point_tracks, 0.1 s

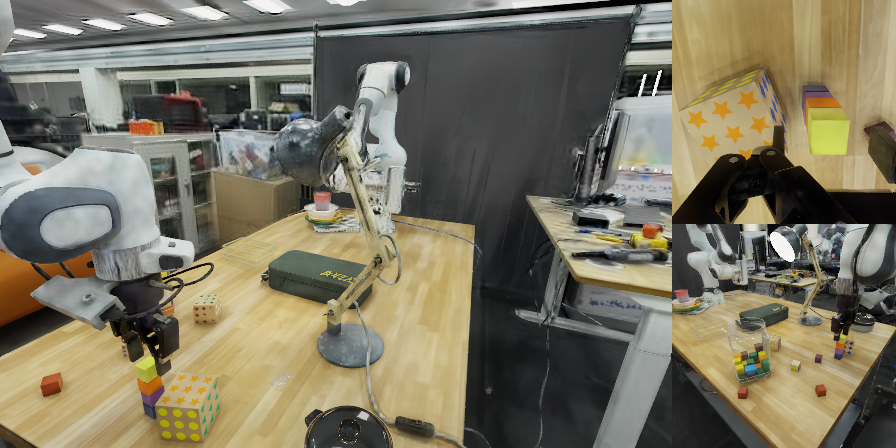R -309 228 548, -2 95 30, -90 -15 42, 63. Camera 490, 2 -95 -30
0: (137.7, 297.6, 0.512)
1: (166.6, 370.3, 0.530)
2: (133.4, 354.1, 0.565)

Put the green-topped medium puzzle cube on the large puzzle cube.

0: (133.7, 273.9, 0.506)
1: (164.1, 347.4, 0.527)
2: (129.9, 333.3, 0.559)
